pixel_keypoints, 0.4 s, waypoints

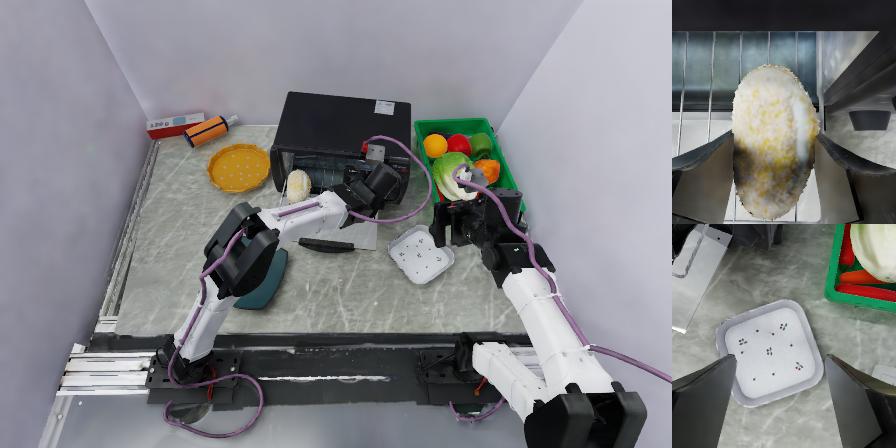R 259 0 802, -24 -37 90, 96 -22 16, 74. L 72 -86 929, 7 -43 90, 99 11 -2, 59. Camera 855, 2 -51 -86

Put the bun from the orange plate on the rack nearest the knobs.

R641533500591508499629494501 L527479500545456500508449500
